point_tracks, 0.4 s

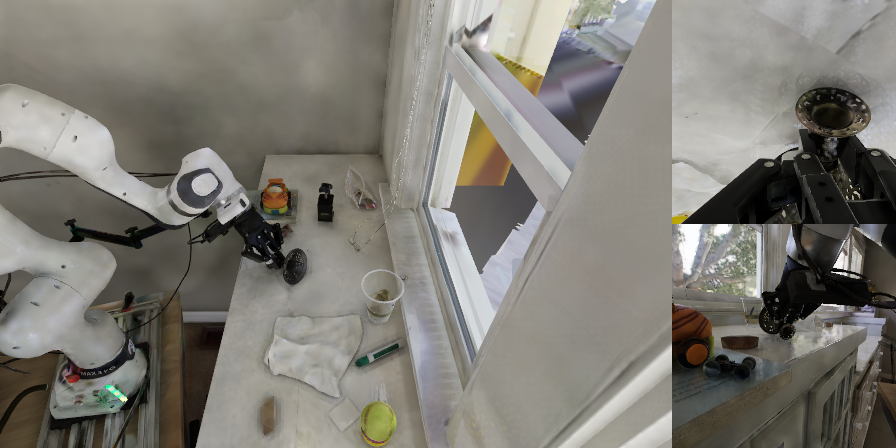R -151 102 980, 55 80 25, 52 -56 65, 23. Camera 753, 0 -75 -66
0: (251.8, 226.3, 0.950)
1: (274.1, 267.3, 0.966)
2: (284.1, 257.3, 0.993)

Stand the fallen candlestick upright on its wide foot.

0: (252.4, 220.8, 0.937)
1: (276.1, 260.9, 0.959)
2: (280.5, 256.5, 0.974)
